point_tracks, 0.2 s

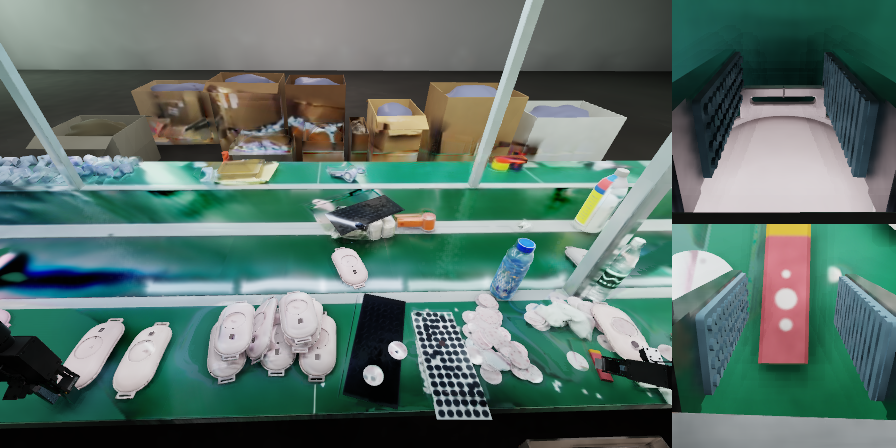R 672 347 708, 15 31 94, 96 17 -20, 40. L -612 386 653, -1 80 60, -100 0 -2, 36. Base. Camera 736, 1 -80 -61
0: (655.8, 375.4, 0.595)
1: (597.9, 363.4, 0.714)
2: (626.5, 370.0, 0.701)
10: (30.1, 369.3, 0.581)
11: (50.3, 396.3, 0.652)
12: (75.8, 395.9, 0.653)
base: (0.000, 0.000, 0.000)

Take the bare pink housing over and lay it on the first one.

0: (652.8, 377.4, 0.600)
1: (596.0, 365.4, 0.718)
2: (623.8, 371.8, 0.707)
10: (31.8, 370.5, 0.584)
11: (55.4, 397.3, 0.656)
12: (73.4, 397.0, 0.656)
